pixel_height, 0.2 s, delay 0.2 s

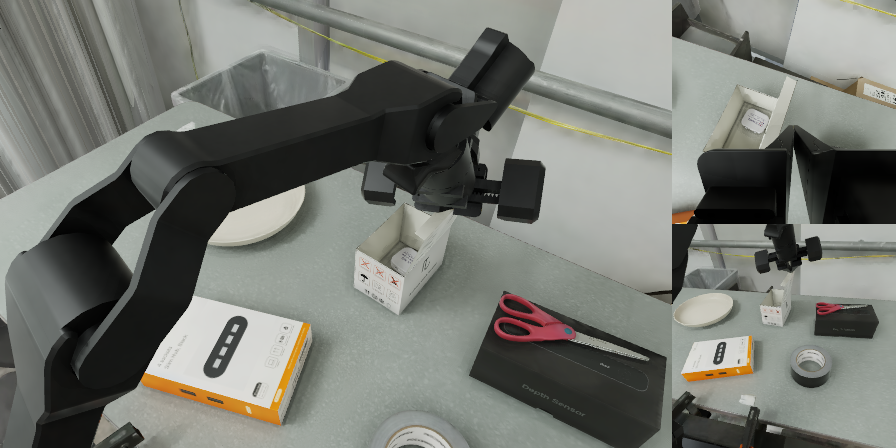R 146 373 425, 34 79 51, 92 -16 -36, 0. Camera 581, 0 70 72, 100 0 0

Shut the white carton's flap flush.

R460212195507512504500
